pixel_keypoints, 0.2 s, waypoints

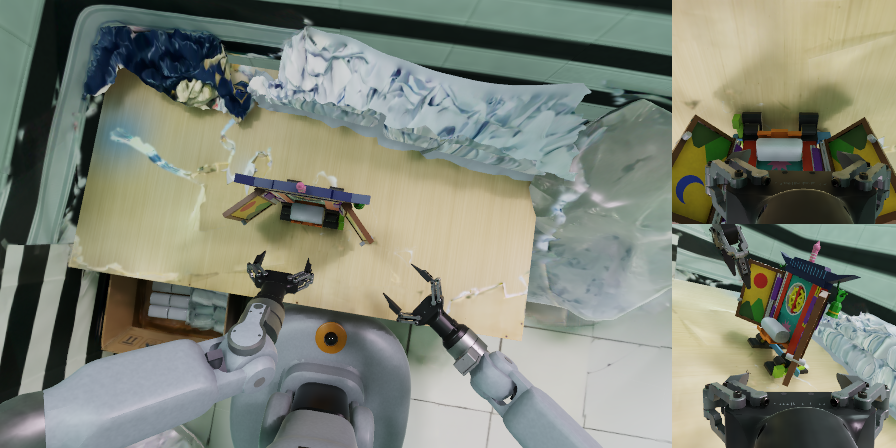R 150 135 838, -67 -67 33, 60 -75 -29, 101. L -115 73 803, 9 -49 87, -99 -17 1, 101. Camera 987, -1 -6 -100

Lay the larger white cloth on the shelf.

R597636500544609502578553499 L435606487422547489476561489
